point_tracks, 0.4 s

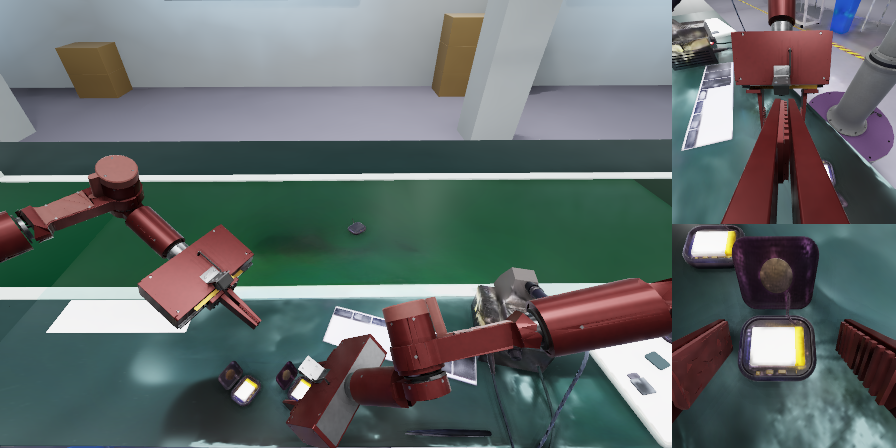R -59 296 582, -54 38 75, 54 -53 66, 69. L -139 158 527, 75 65 -7, -53 55 -65, 0. Base. Camera 612, 0 -78 -63
0: (340.1, 386.4, 0.492)
1: (288.3, 408.6, 0.553)
2: (317.8, 366.3, 0.611)
10: (199.1, 271.5, 0.536)
11: (247.6, 324.3, 0.521)
12: (256.1, 315.3, 0.534)
base: (0.000, 0.000, 0.000)

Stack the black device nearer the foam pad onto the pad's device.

0: (339.9, 387.1, 0.491)
1: (295.1, 398.7, 0.565)
2: (311.6, 375.6, 0.597)
10: (199.1, 271.6, 0.535)
11: (247.6, 324.3, 0.521)
12: (256.1, 315.4, 0.534)
